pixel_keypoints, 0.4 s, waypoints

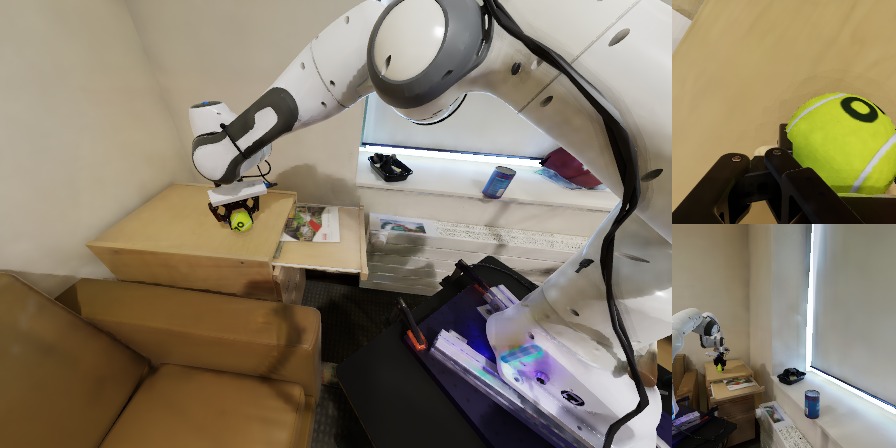R -307 -2 697, -6 76 64, -85 31 -44, 60. Camera 499, 6 -77 -64

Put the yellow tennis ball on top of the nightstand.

R398455507413500493400505519
